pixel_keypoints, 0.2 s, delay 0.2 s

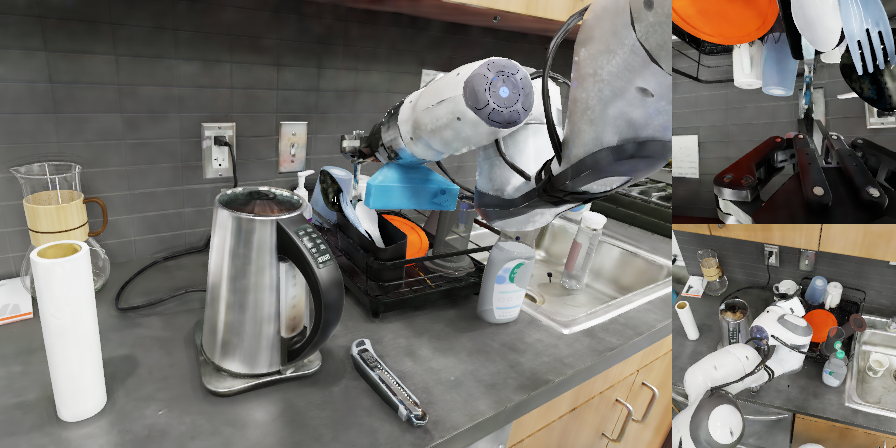R 41 -115 728, -34 4 94, -94 -2 -34, 15. Camera 417, 8 -93 -37

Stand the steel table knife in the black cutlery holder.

R557376500531399498518398503
